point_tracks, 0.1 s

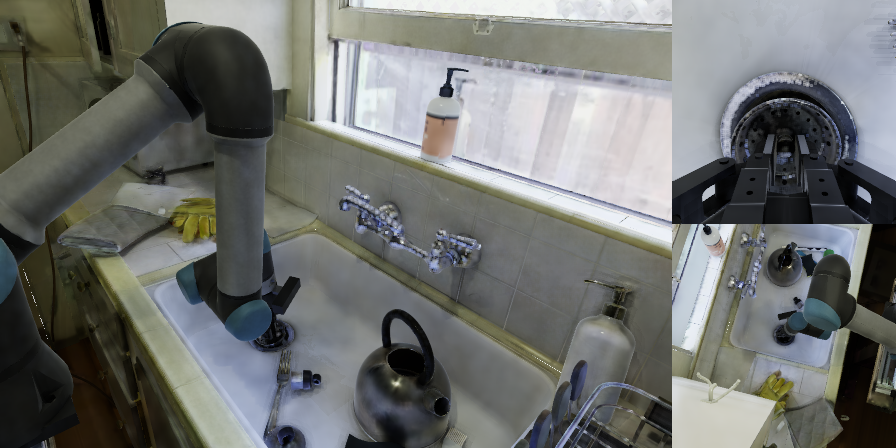R -163 259 1007, 4 80 60, -35 57 -74, 14. Camera 534, 5 -89 -45
0: (262.3, 295.4, 0.936)
1: (272.7, 324.3, 1.020)
2: (266.3, 334.8, 0.995)

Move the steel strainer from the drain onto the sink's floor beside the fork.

0: (264.3, 272.3, 0.904)
1: (273.6, 306.1, 0.983)
2: (269.7, 312.2, 0.968)
